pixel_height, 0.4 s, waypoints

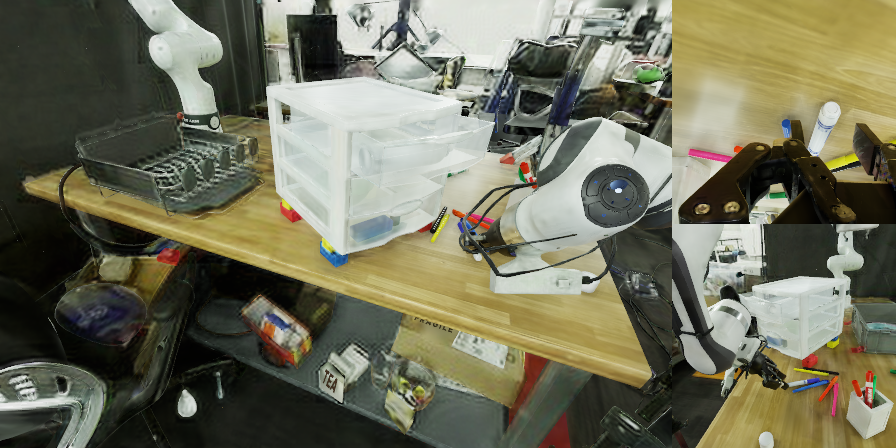R 315 414 551, 1 75 66, -100 -1 3, 38. Camera 443, 1 54 84, 100 -1 0

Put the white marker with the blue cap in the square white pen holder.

R479251018500499499500
